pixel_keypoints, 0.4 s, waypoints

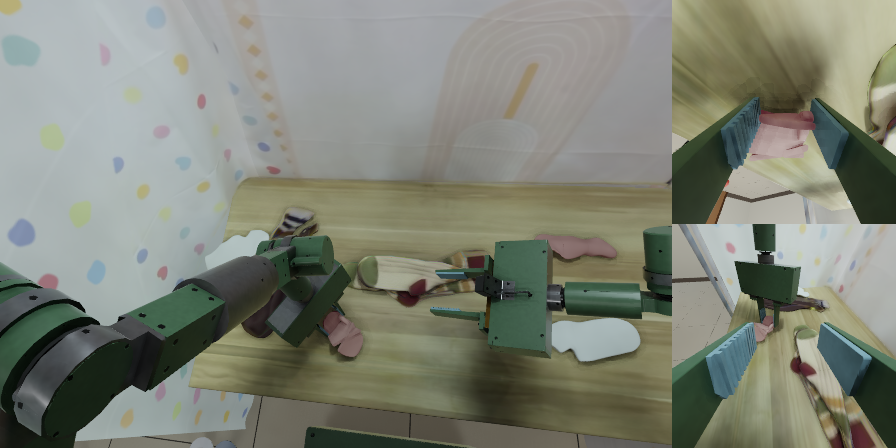R 170 109 632, -80 6 60, 23 -89 40, 55. L -12 190 789, 29 50 82, 63 -74 23, 44. Camera 817, -12 -44 -89

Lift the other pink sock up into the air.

R688607501604634501609571499 L462604520499623505481659506
